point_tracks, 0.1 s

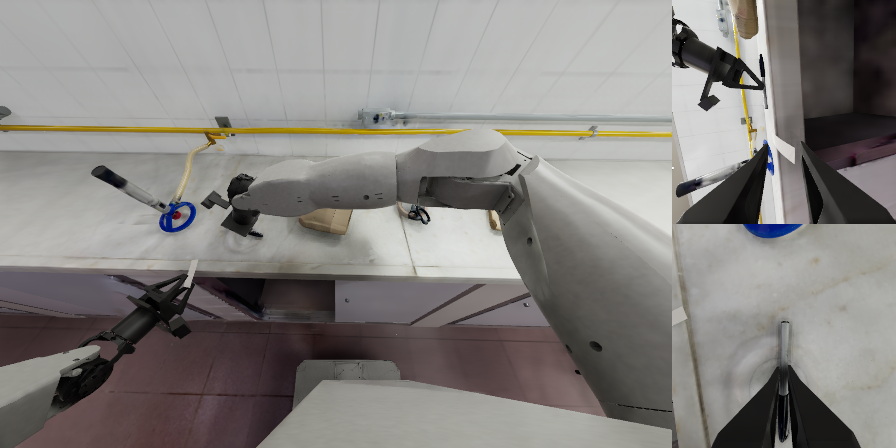R -297 15 588, -48 42 77, 27 -77 58, 10. L -402 157 503, 33 -57 75, -9 78 62, 37. Base. Head 0 52. Camera 497, 0 -60 -80
0: (245.0, 210.8, 0.495)
1: (238.2, 232.7, 0.579)
2: (243.6, 225.1, 0.597)
10: (134.9, 326.6, 0.412)
11: (190.1, 288.7, 0.521)
12: (181.2, 276.1, 0.485)
base: (0.000, 0.000, 0.000)
head: (0.000, 0.915)

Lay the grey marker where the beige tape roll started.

0: (245.1, 210.2, 0.496)
1: (236.2, 234.8, 0.574)
2: (245.5, 221.8, 0.604)
10: (137.6, 323.5, 0.416)
11: (191.2, 285.5, 0.522)
12: (183.8, 274.9, 0.491)
base: (0.000, 0.000, -0.001)
